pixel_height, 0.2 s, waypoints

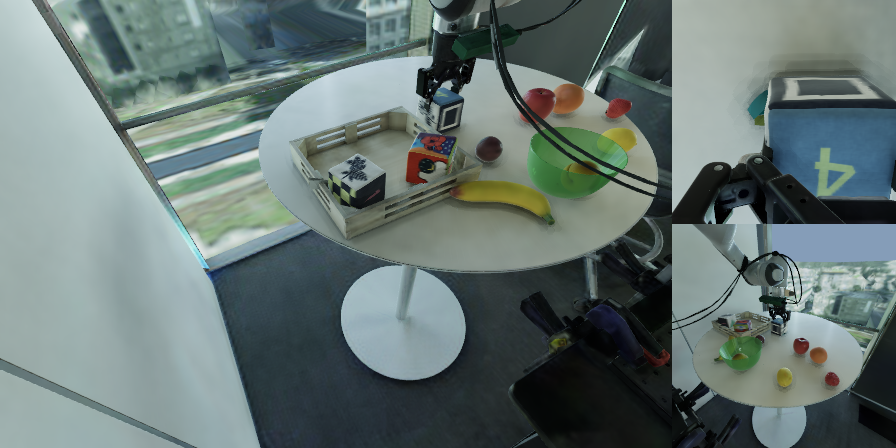R 227 394 749, 0 100 0, -89 0 -45, 73. Camera 449, -5 73 68, 100 7 0

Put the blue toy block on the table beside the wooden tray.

R440106055500500500460
